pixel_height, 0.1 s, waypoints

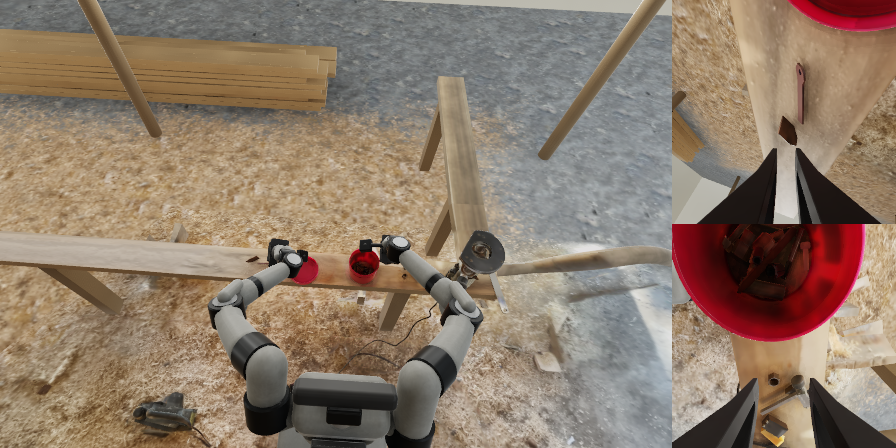R 213 1226 629, -2 100 9, 10 -9 99, 34. L -213 1268 654, -40 86 30, -5 31 -95, 12. Camera 1357, 2 85 53, 100 -2 0

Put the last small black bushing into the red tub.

R399262124498500500501 L272256089499499500501
